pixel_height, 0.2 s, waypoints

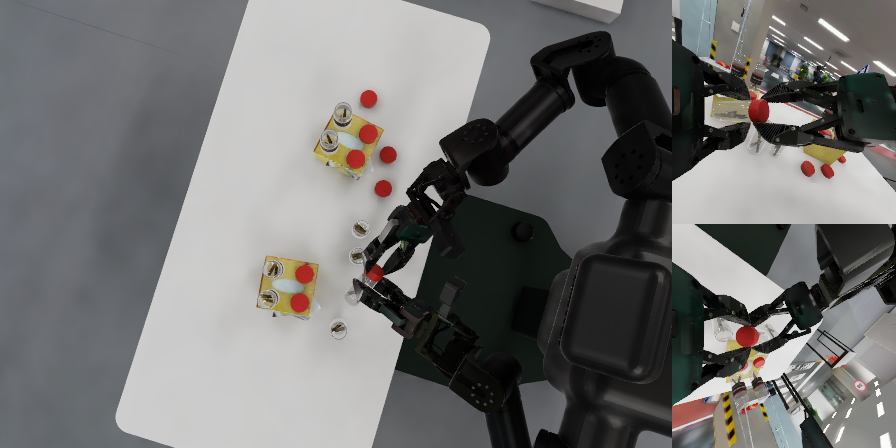R 84 1223 -18, -50 54 -68, -80 -59 11, 42. L 56 1248 -39, -75 38 54, 56 80 22, 39. Camera 1372, 0 100 7, 100 0 0

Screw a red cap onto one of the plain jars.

R376271151449556431495 L361280124500499500485
